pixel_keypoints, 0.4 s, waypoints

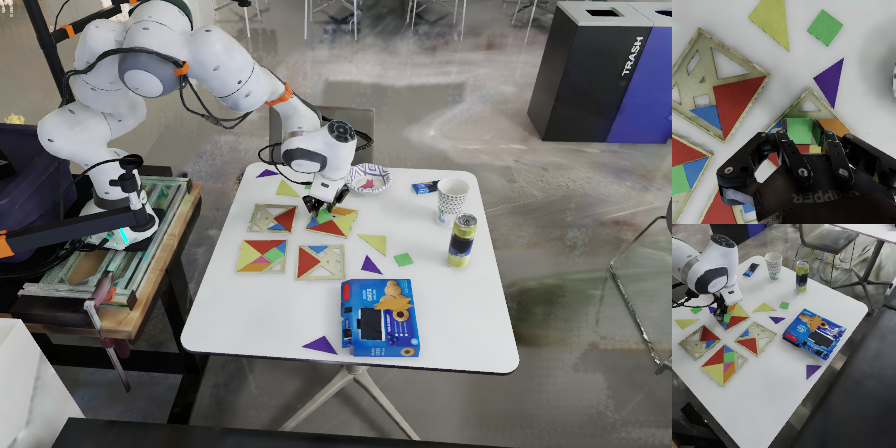R -41 -38 1420, -16 52 84, 89 -29 35, 41. Camera 920, 0 -76 -65

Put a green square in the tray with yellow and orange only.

R491447498478486499493478497
